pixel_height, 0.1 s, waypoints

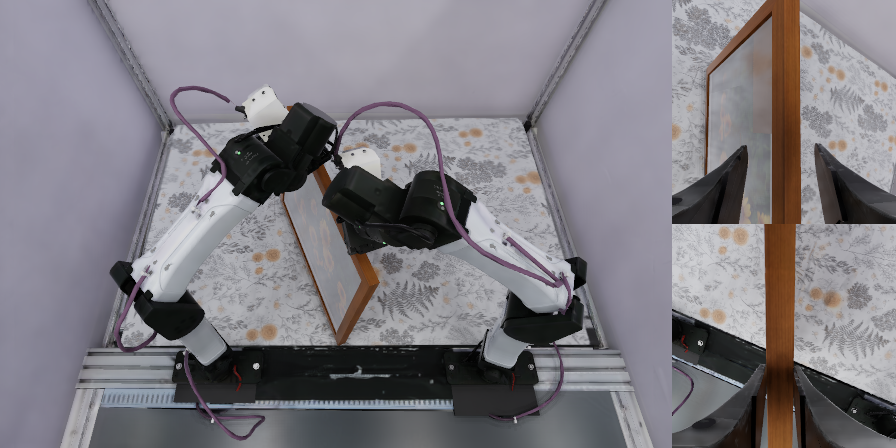R 19 617 322, -31 79 52, 92 12 36, 20. L -74 593 483, -8 56 83, 85 -40 35, 51. Camera 959, -2 87 49, 100 2 0

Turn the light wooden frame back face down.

R354236342499499500480 L304151362501501499501
